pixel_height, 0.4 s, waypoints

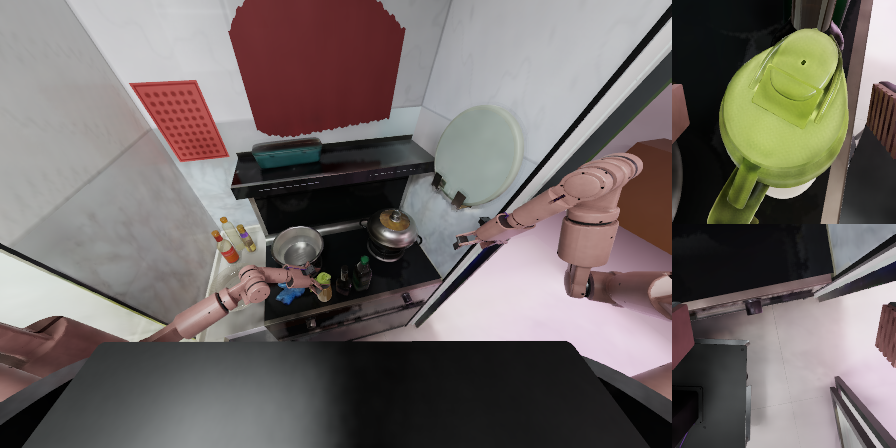R 436 507 378, 0 95 30, 100 -1 4, 81. L -56 737 389, 62 71 34, 48 0 -88, 80. Base. Camera 904, 0 72 69, 100 0 0

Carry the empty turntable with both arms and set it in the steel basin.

R467247397500500500500 L322276189500500501501 B500500500
